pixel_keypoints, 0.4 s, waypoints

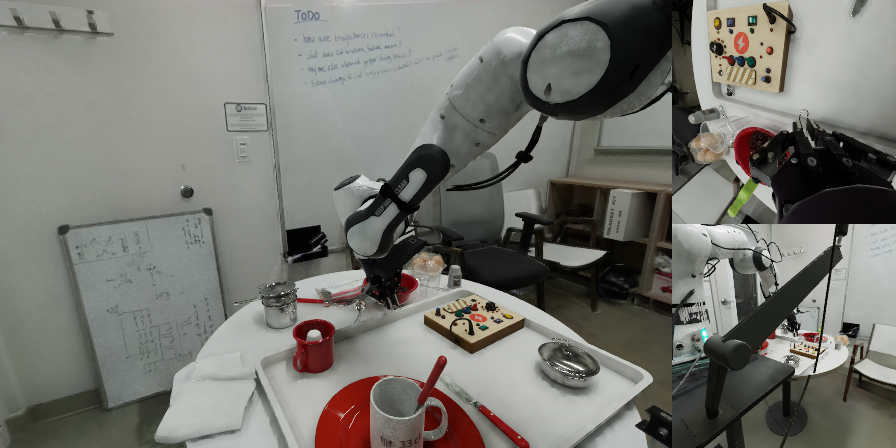R 142 201 832, 35 86 37, -74 50 -46, 14. Camera 480, -4 -97 -26

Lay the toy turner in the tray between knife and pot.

R551550446562614436557619442
